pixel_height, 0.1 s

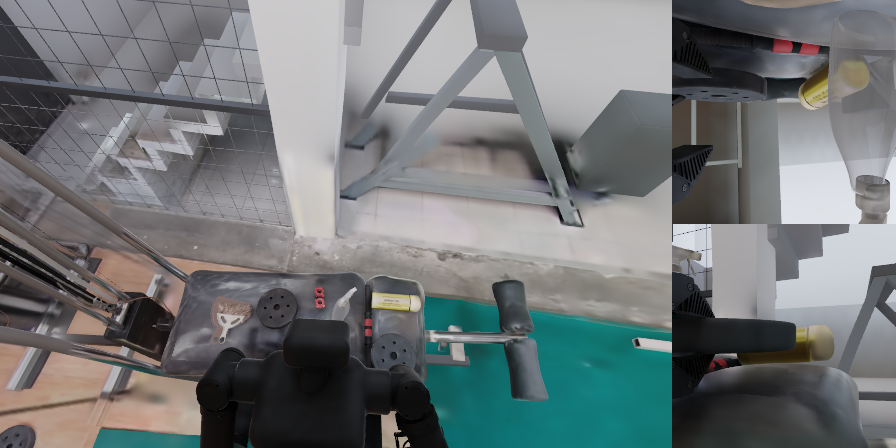R 262 1381 191, -12 -4 99, -3 100 4, 27. L 43 1311 265, 96 10 26, 11 -99 -2, 61. Camera 1400, 1 84 55, 100 -2 0

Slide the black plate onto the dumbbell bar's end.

R392372046501500504473 L341353089500500500499
